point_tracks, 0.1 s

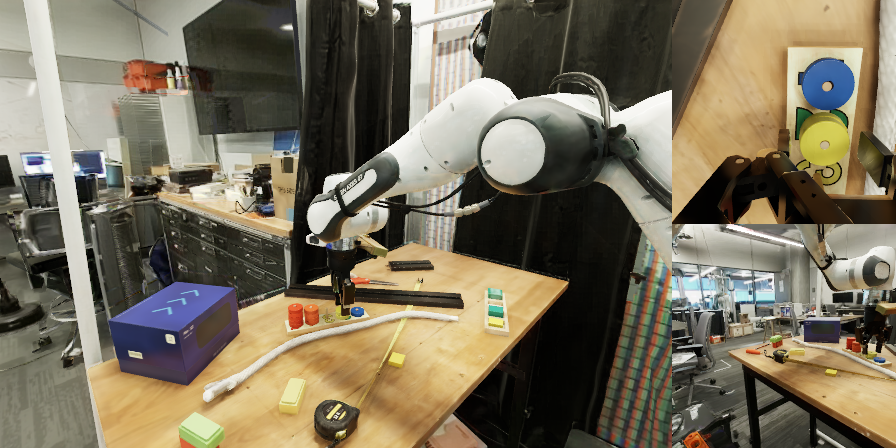R 17 217 869, 3 97 25, 27 23 -94, 51. Camera 470, -3 -97 -25
0: (341.3, 264.0, 0.839)
1: (338.9, 301.1, 0.902)
2: (346.6, 313.8, 0.836)

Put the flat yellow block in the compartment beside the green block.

0: (344.0, 252.4, 0.818)
1: (341.8, 291.1, 0.881)
2: (349.1, 303.3, 0.815)
